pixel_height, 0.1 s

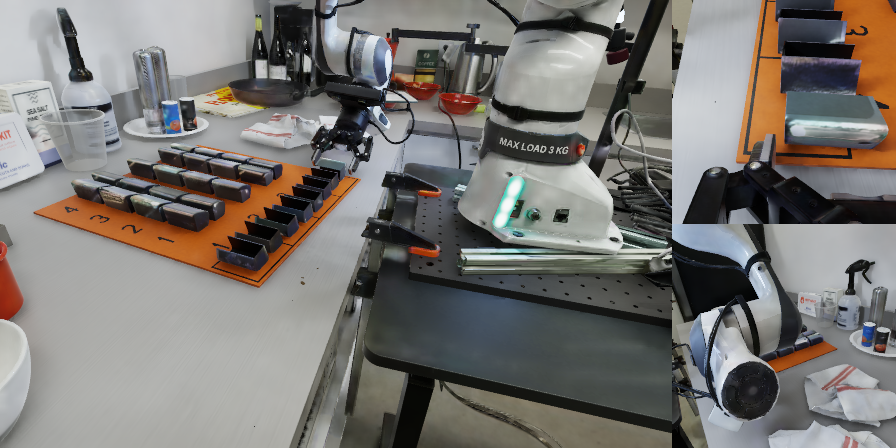R 8 332 838, -33 58 -75, -92 -3 38, 88. Camera 350, 3 50 87, 100 -5 0

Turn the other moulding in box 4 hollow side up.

R334169025525500486501
